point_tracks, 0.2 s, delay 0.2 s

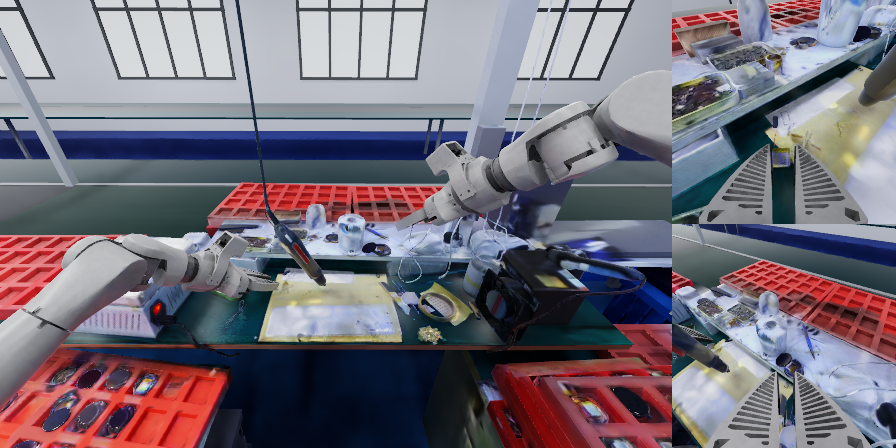R 160 0 635, -40 31 86, 82 -29 49, 19. L -182 160 747, 48 29 83, 75 36 -56, 30. Base. Camera 539, 0 -86 -51
0: (442.3, 205.0, 0.532)
1: (398.5, 226.6, 0.626)
2: (410.1, 221.8, 0.645)
10: (235.9, 276.5, 0.647)
11: (275.6, 286.5, 0.733)
12: (264.6, 277.9, 0.761)
base: (0.000, 0.000, 0.000)

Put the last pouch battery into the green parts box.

0: (442.3, 204.9, 0.532)
1: (398.4, 226.7, 0.625)
2: (410.3, 221.7, 0.645)
10: (235.9, 276.9, 0.650)
11: (274.4, 285.8, 0.739)
12: (265.5, 278.9, 0.761)
